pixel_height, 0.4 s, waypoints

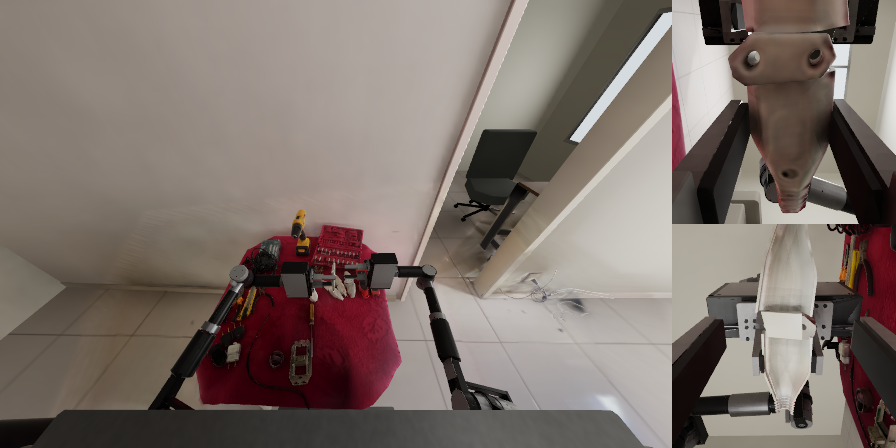R 44 567 417, -100 1 0, 1 100 -1, 49. L -14 568 380, 100 1 1, 1 -100 0, 29. Base. Camera 718, 0 63 77, 100 0 0

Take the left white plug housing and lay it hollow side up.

R341272147500501500501 L332281149499500499471 B500500500
